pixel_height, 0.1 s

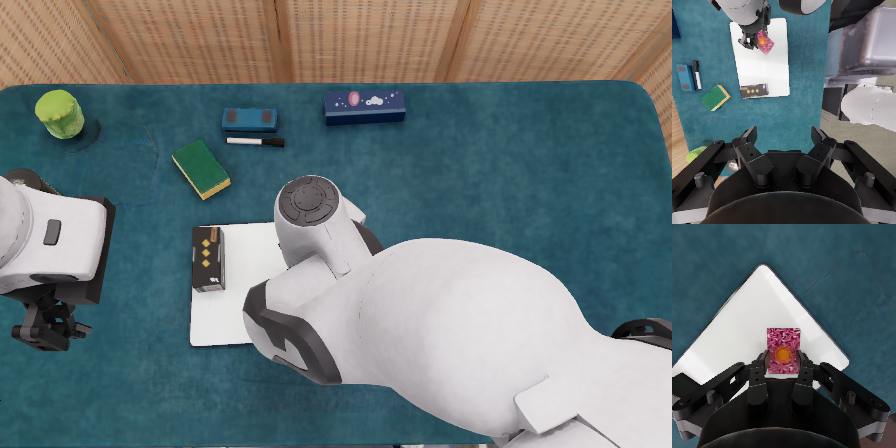R -28 824 222, -1 100 -1, 77 0 -64, 42. L -276 542 133, 0 100 0, 0 0 -100, 85. Camera 857, 1 93 37, 100 -1 0

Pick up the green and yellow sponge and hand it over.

R316275053500500500540 L095274304499503499500
